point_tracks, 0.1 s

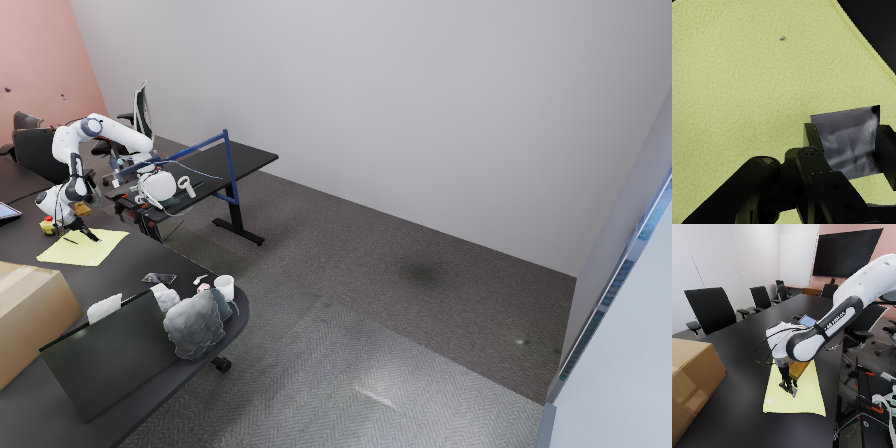R -1330 78 2067, 28 60 75, 77 33 -55, 37. Camera 1281, 0 -83 -56
0: (77.8, 225.3, 1.977)
1: (93.1, 236.4, 2.082)
2: (97.3, 240.0, 2.051)

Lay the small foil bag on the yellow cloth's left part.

0: (75.5, 232.0, 1.979)
1: (90.7, 242.1, 2.086)
2: (95.1, 246.0, 2.057)
